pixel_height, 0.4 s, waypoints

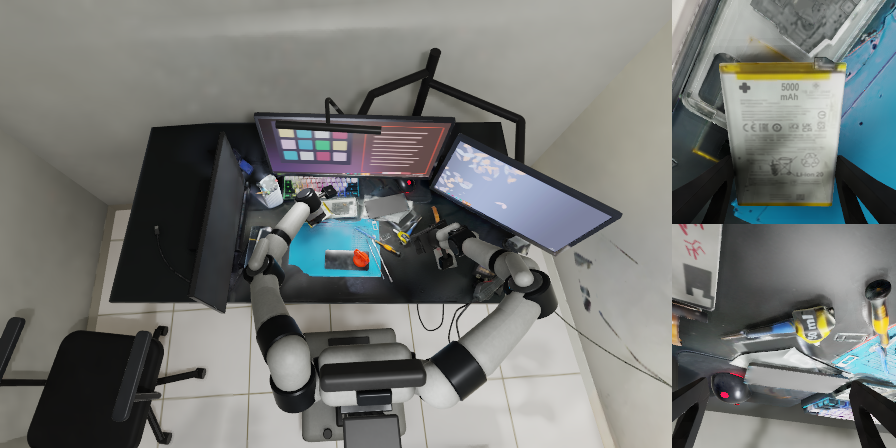R 291 1147 427, -22 88 42, -88 0 -47, 89. L -93 1209 530, 13 99 3, 55 -5 -83, 64. Camera 1248, -1 93 38, 100 1 0

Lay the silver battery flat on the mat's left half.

R423235101500500500501 L309223039502521501484
